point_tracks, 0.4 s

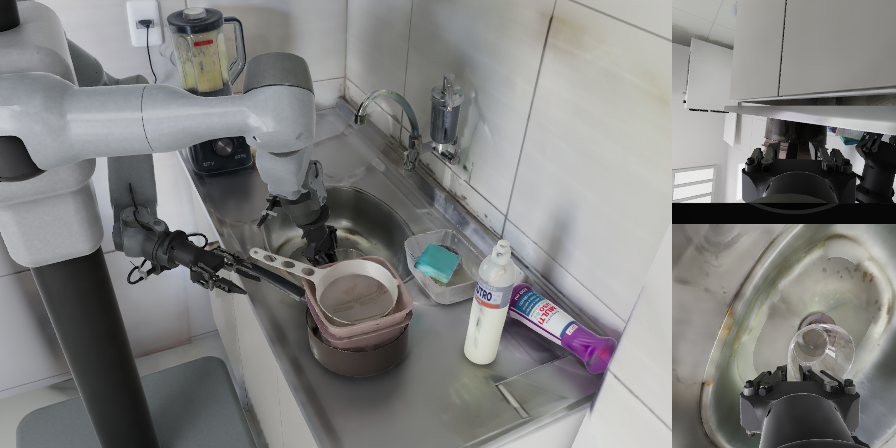R -8 108 1327, 25 69 68, 43 -71 56, 20. L -171 118 1174, 87 37 -33, 48 -45 75, 47. Camera 838, 0 -80 -59
0: (317.4, 236.1, 1.246)
1: (328.1, 279.8, 1.316)
2: (336.1, 266.0, 1.339)
10: (200.1, 260.6, 1.214)
11: (258.6, 275.7, 1.199)
12: (238.5, 293.6, 1.149)

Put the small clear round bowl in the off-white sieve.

0: (317.7, 234.7, 1.248)
1: (328.4, 278.2, 1.318)
2: (336.6, 264.1, 1.341)
10: (200.1, 260.6, 1.214)
11: (258.7, 275.6, 1.199)
12: (238.4, 293.7, 1.148)
